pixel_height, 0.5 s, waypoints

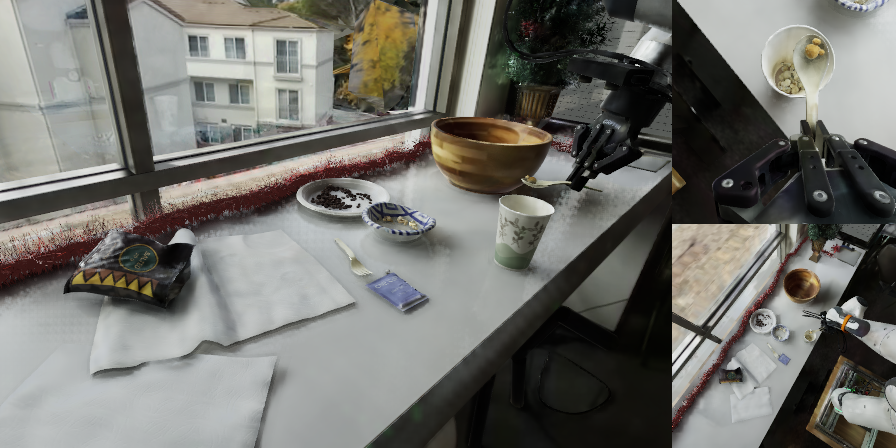R 414 227 638, -34 94 1, -7 -4 100, 10. Camera 384, 2 45 89, 100 -3 0

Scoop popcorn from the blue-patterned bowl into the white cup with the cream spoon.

R582183157497498498490
